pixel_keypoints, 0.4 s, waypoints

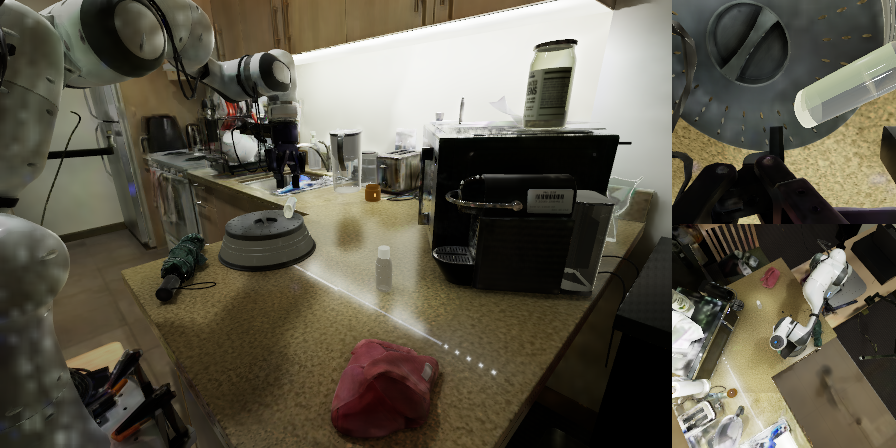R -132 -106 924, 5 100 9, 56 -10 82, 59. Camera 379, -4 -94 -34

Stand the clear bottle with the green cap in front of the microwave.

R453386549442448567467448503
